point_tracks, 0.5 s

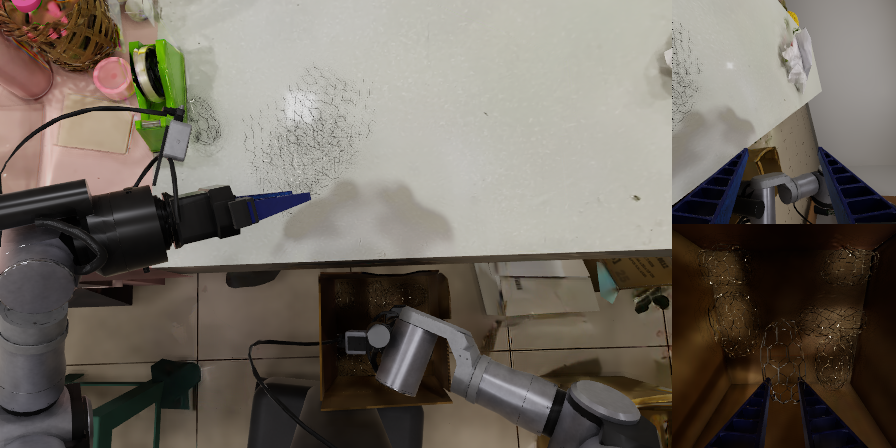R 127 226 1046, -1 15 99, -4 -99 15, 29. L -52 -35 617, 90 -27 33, 36 8 -93, 71. Camera 808, 0 -16 -99
0: (406.4, 337.6, 0.927)
1: (398.3, 345.8, 1.042)
2: (397.0, 321.4, 1.049)
10: (195.2, 221.5, 0.578)
11: (304.7, 196.4, 0.575)
12: (283.3, 194.2, 0.660)

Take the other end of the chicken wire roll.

0: (404.9, 336.8, 0.966)
1: (397.7, 341.6, 1.081)
2: (396.7, 324.7, 1.087)
10: (195.1, 221.3, 0.578)
11: (304.7, 196.2, 0.575)
12: (283.1, 194.0, 0.660)
